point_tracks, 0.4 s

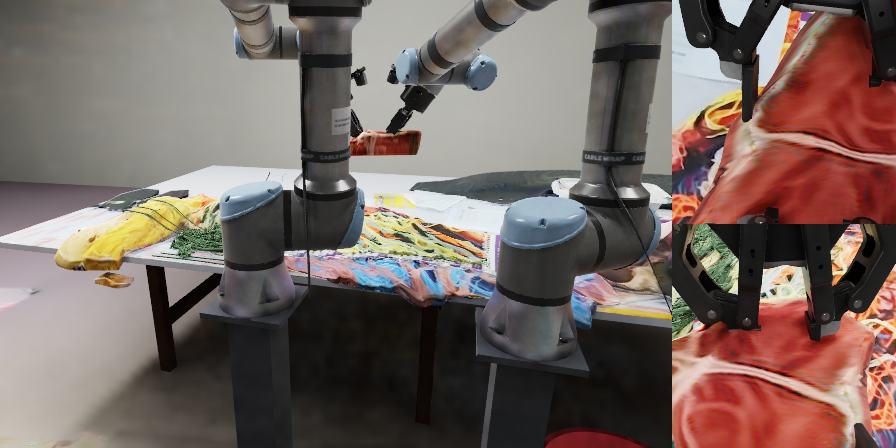R 130 -221 1194, -55 74 39, 25 -30 92, 65. L 74 -218 1205, 51 85 17, -16 28 -94, 32. Camera 425, 0 -95 -31
0: (412.3, 103.7, 1.148)
1: (382.1, 143.6, 1.155)
2: (387.0, 139.6, 1.234)
10: (340.8, 103.7, 1.185)
11: (362.2, 144.3, 1.181)
12: (364.3, 142.1, 1.230)

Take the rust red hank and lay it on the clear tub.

0: (412.3, 103.7, 1.148)
1: (384.1, 142.0, 1.185)
2: (385.2, 141.0, 1.204)
10: (341.0, 103.5, 1.185)
11: (363.1, 143.5, 1.195)
12: (363.9, 142.6, 1.214)
